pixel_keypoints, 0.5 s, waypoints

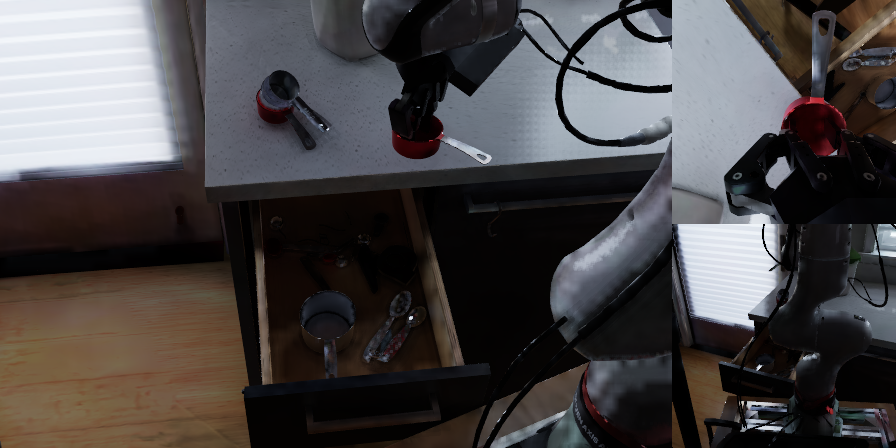R 118 -133 1168, -1 68 73, -56 61 -57, 42. Camera 829, 0 -68 -73

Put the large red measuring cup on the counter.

R617215547611294549609338538
